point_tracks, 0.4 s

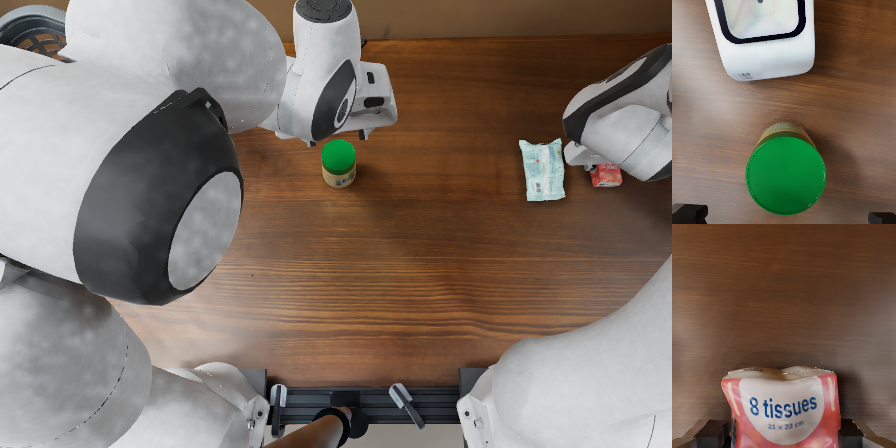R 534 -118 959, 2 32 95, 100 -4 -1, 49. L 2 -153 848, 6 40 92, 99 -13 -1, 77. Camera 902, -2 -32 -95
0: (641.2, 133.9, 0.845)
1: (588.9, 165.0, 0.959)
2: (623.9, 163.6, 0.958)
10: (332.6, 92.2, 0.738)
11: (364.8, 133.1, 0.847)
12: (309.4, 140.2, 0.848)

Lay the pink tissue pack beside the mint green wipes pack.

0: (640.8, 133.8, 0.845)
1: (584.3, 165.0, 0.959)
2: (627.6, 163.2, 0.959)
10: (332.3, 91.9, 0.736)
11: (364.5, 133.1, 0.846)
12: (308.8, 140.3, 0.846)
